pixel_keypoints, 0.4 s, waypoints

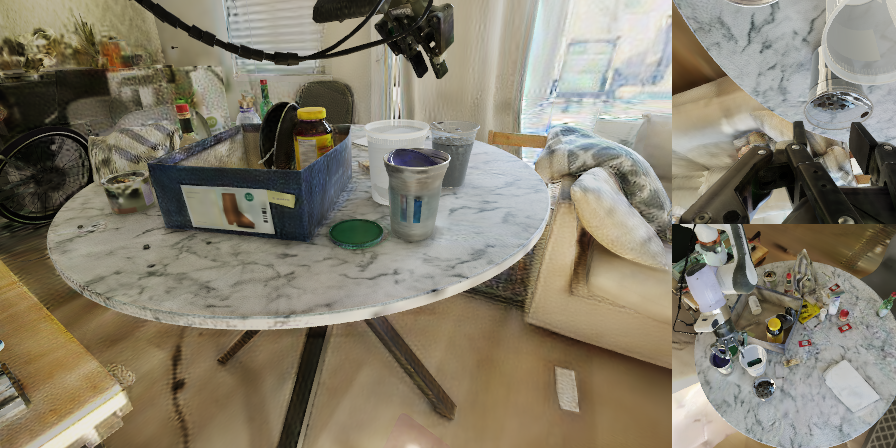R 148 -242 560, 51 60 61, -52 -35 78, 39. Camera 280, -5 -89 -46

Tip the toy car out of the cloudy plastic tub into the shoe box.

R555273539604347567572340556
